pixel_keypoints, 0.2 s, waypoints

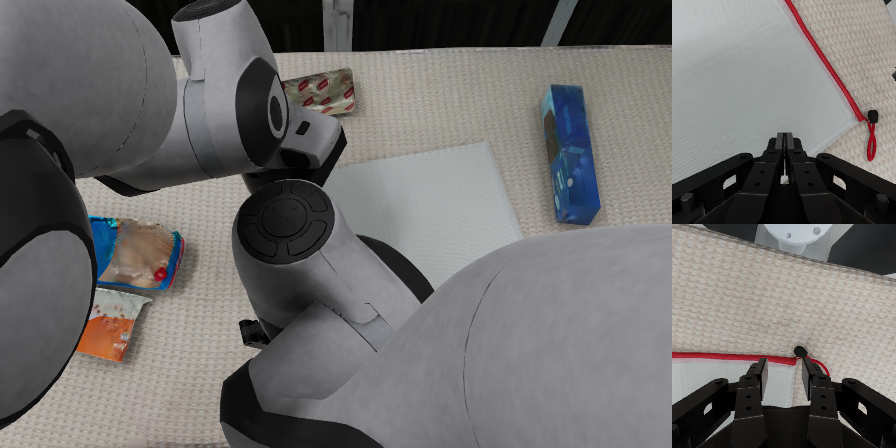R -34 127 757, 0 40 92, -96 25 -10, 32. L -41 23 845, 25 70 67, -37 71 -60, 1. Camera 824, 0 -41 -91

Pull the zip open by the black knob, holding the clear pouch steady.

R452628535477666528439680529 L444429527470537526476524522
